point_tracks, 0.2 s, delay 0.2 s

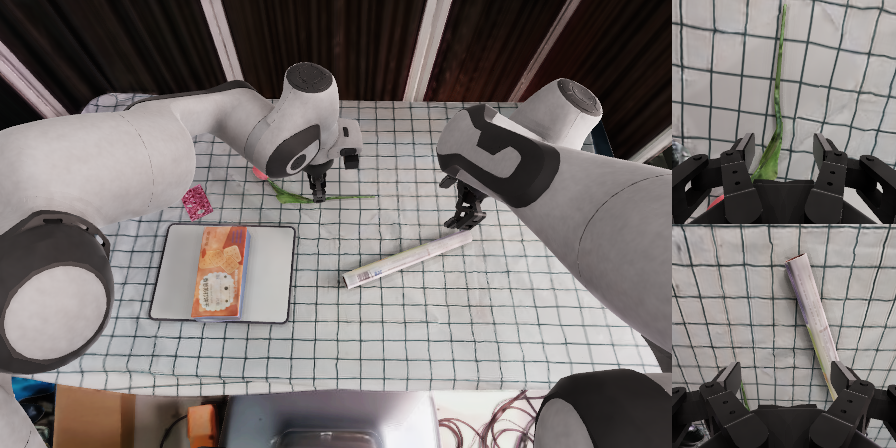R 223 -39 803, -27 38 88, 0 92 -39, 80. L -42 -85 891, -1 40 91, 13 91 -40, 52. Camera 865, 0 -41 -91
0: (483.2, 175.2, 0.697)
1: (444.6, 182.4, 0.823)
2: (450.3, 227.4, 0.784)
10: (315.2, 155.7, 0.781)
11: (319.0, 200.3, 0.877)
12: (315.5, 172.0, 0.906)

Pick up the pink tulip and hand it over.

0: (477.3, 171.2, 0.705)
1: (438.8, 179.8, 0.830)
2: (443.5, 223.8, 0.789)
10: (314.3, 153.9, 0.788)
11: (318.2, 199.1, 0.881)
12: (314.9, 171.2, 0.911)
